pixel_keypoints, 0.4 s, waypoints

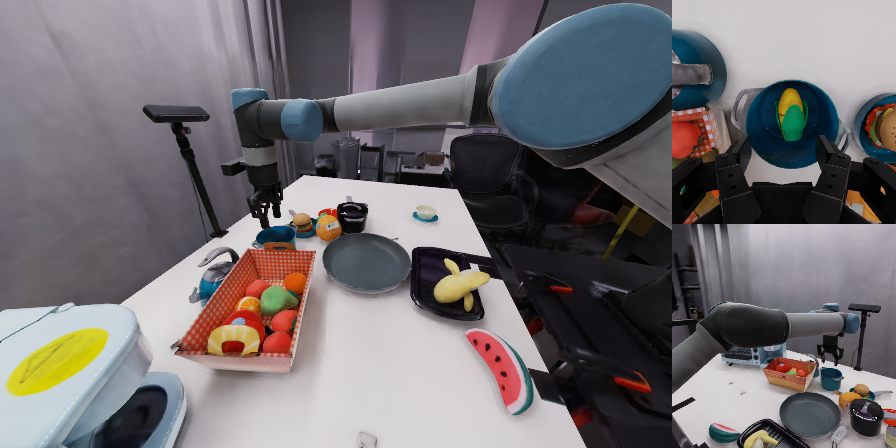R -179 -15 593, 0 87 50, 23 -49 84, 58. Camera 427, 0 -86 -50

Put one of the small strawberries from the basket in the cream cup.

R396469172401563199420533221
